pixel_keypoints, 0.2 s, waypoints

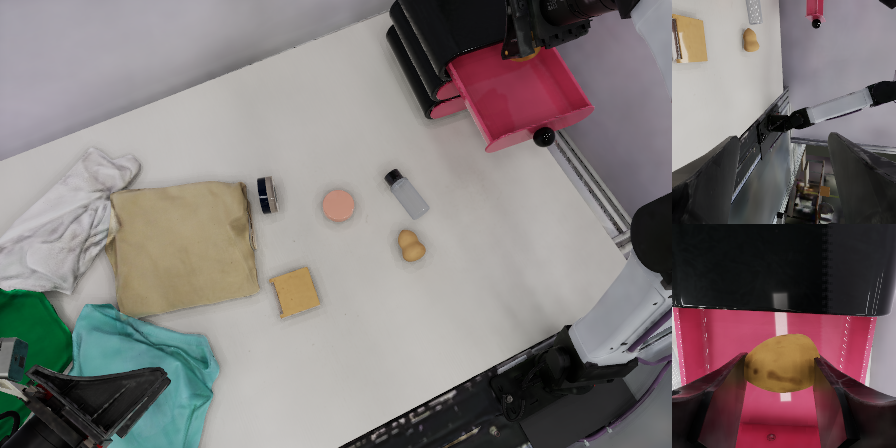R 272 -265 659, -22 -22 95, 92 -37 13, 47. L -207 175 508, 57 -66 49, 27 -41 -87, 63. Camera 751, 0 -32 -95

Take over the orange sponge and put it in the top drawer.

R748200495671233497706217495 L226869500314723496321736503
